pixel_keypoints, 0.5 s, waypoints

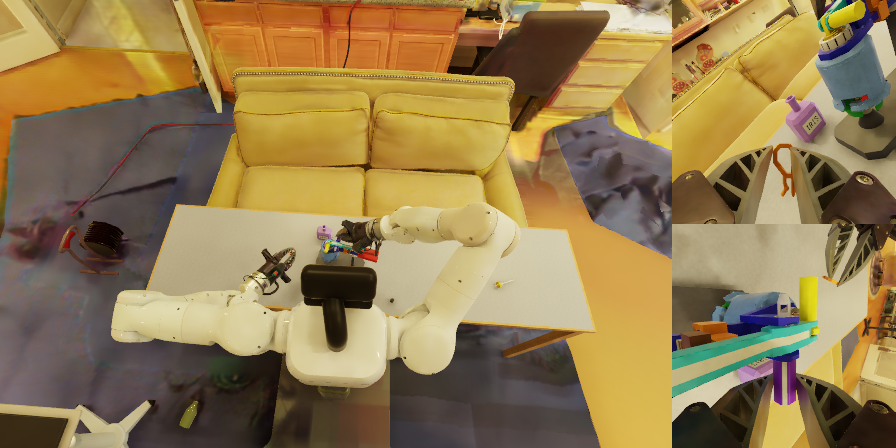R 18 42 1264, -68 15 72, -67 -53 -52, 15. L -165 107 1282, 56 -55 62, 57 80 20, 15. Camera 1500, 0 -49 -87

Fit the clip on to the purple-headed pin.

R529510500507520497503515503 L461600469482562451478556450
